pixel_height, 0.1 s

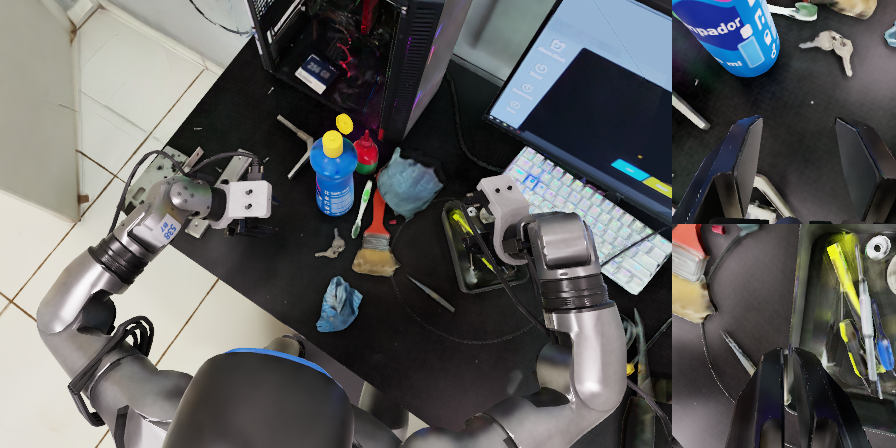R 194 658 139, -33 93 16, 92 28 27, 5. L -116 667 189, 66 75 4, -2 8 -100, 41. Camera 753, -2 97 25, 100 2 0

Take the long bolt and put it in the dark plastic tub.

R482248073485493480495 L238201080500510525501
